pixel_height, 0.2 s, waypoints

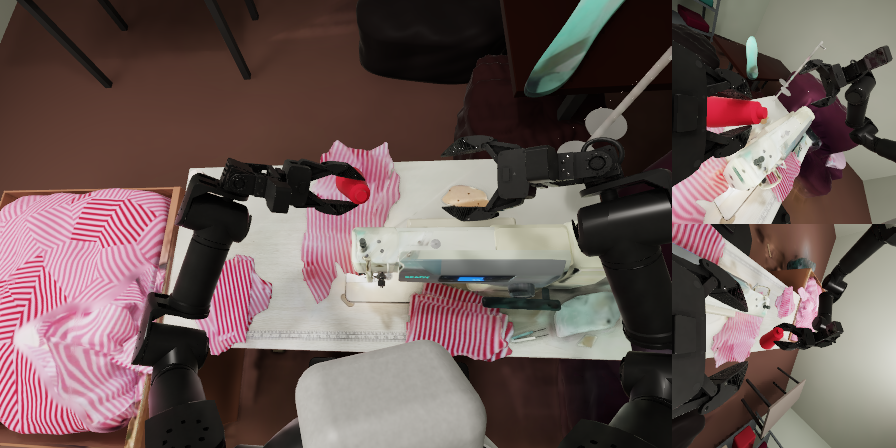R 109 685 326, -85 49 20, 2 -34 94, 92. L -49 754 346, 88 48 3, -29 59 -75, 50. Camera 1072, -12 93 34, 99 13 0

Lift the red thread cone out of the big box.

R438181375513501502501 L382186353486495477457
